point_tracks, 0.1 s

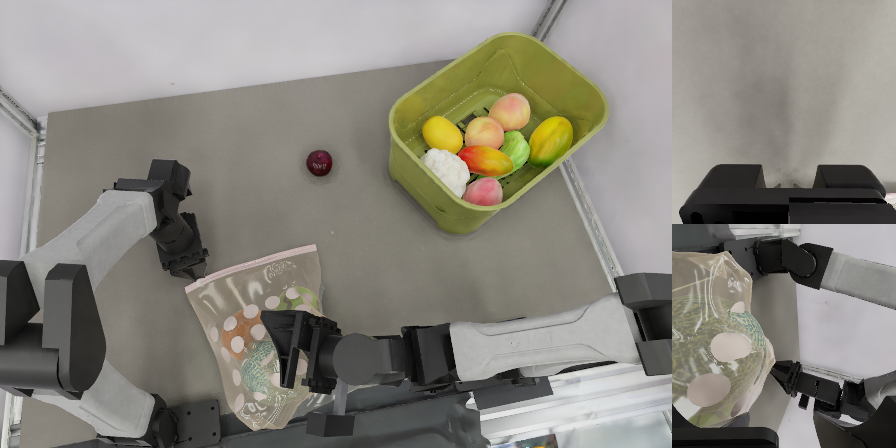R -84 147 664, -89 3 45, -42 -38 -82, 70. L -263 100 827, -1 40 92, 94 -32 15, 12. Camera 826, 1 -38 -92
0: (352.5, 325.8, 0.611)
1: (295.8, 325.7, 0.701)
2: (264.4, 314.0, 0.627)
10: (177.3, 255.5, 0.717)
11: (206.2, 273.7, 0.829)
12: (189.8, 279.3, 0.825)

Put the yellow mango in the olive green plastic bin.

0: (356.4, 329.3, 0.625)
1: (303.9, 331.2, 0.719)
2: (271.0, 320.2, 0.647)
10: (169.2, 259.7, 0.719)
11: (195.7, 278.4, 0.831)
12: (185.4, 281.8, 0.828)
